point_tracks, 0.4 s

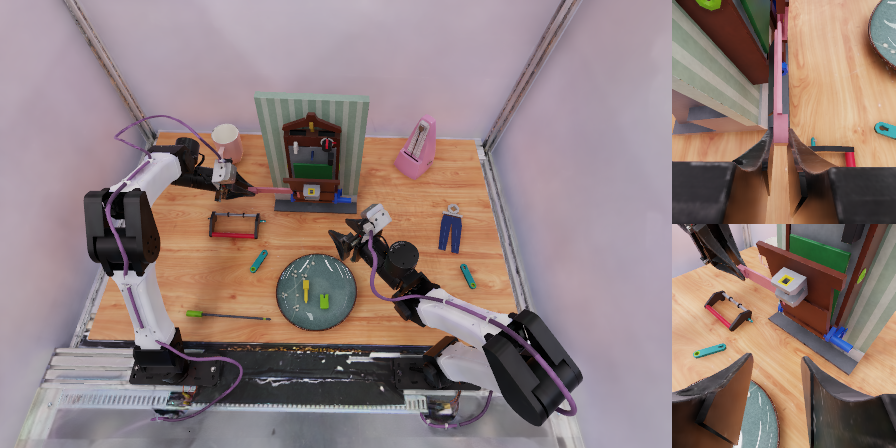R 12 7 832, -66 -66 36, 75 -55 36, 44. L -226 -88 948, 93 14 34, -5 97 -25, 11. Camera 917, 2 -50 -86
0: (376.6, 263.0, 0.788)
1: (330.5, 234.8, 0.820)
2: (351.1, 219.7, 0.843)
10: (204.1, 183.1, 0.907)
11: (250.9, 196.5, 0.944)
12: (252.2, 185.4, 0.951)

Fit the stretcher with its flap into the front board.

0: (376.6, 263.0, 0.788)
1: (330.3, 234.9, 0.820)
2: (351.2, 219.5, 0.843)
10: (209.9, 183.9, 0.904)
11: (256.6, 195.7, 0.944)
12: (257.4, 188.7, 0.949)
